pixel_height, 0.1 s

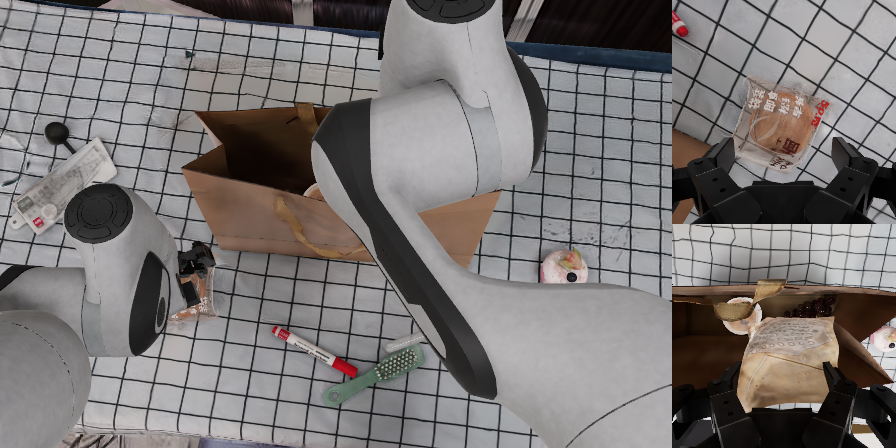R 84 773 317, 0 100 0, 100 0 -7, 65. L -241 1007 219, 0 100 -1, -92 0 -39, 85. Camera 1095, 0 96 29, 100 0 0

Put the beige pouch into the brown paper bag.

R402168280501500500460
